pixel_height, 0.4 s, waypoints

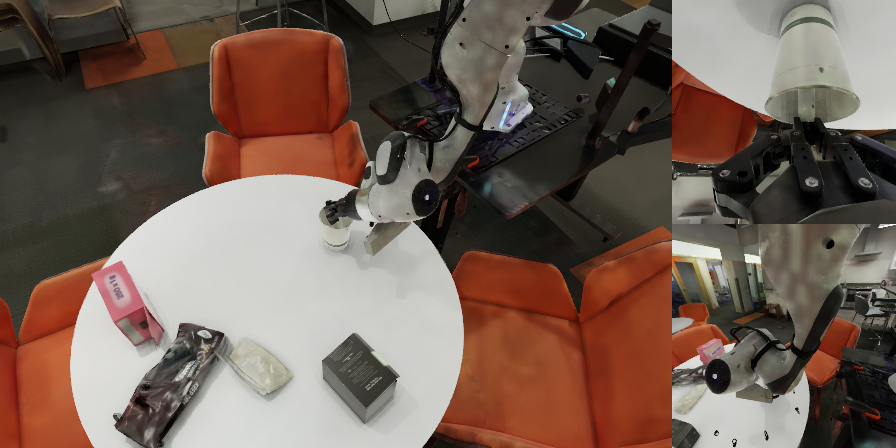R -4 850 788, -52 67 54, -71 1 -70, 17. Camera 972, 1 76 65, 100 -1 0

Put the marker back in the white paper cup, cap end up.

R332210114498500499483
